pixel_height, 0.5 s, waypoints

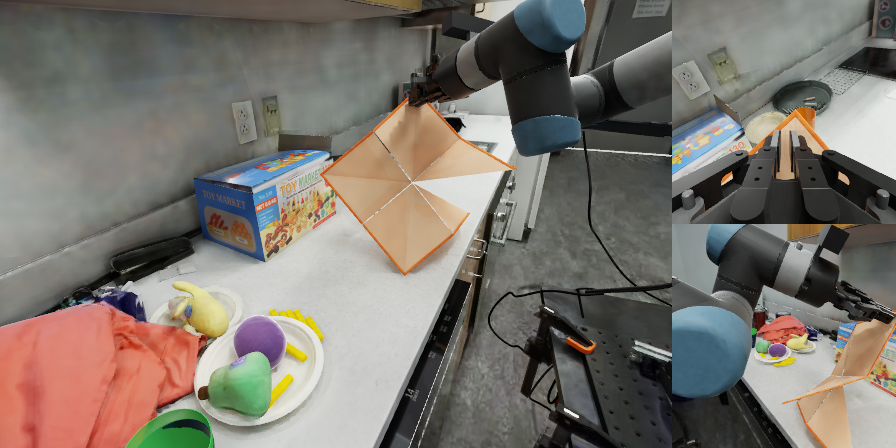R 162 91 715, -36 40 84, 93 21 30, 8. Camera 402, -2 46 89, 100 5 0

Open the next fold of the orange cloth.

R407105296487500494492
